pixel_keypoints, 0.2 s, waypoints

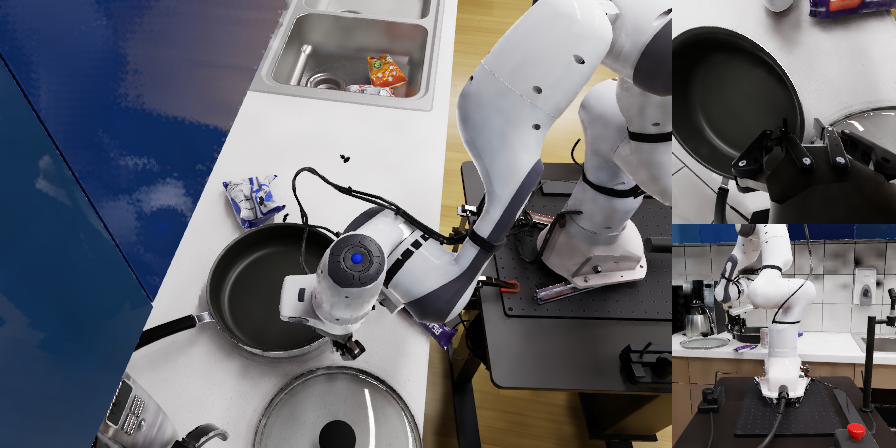R -16 202 917, -12 45 88, 64 72 -28, 49. Camera 898, 0 -60 -80

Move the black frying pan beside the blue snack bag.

R496645514475647513500696513
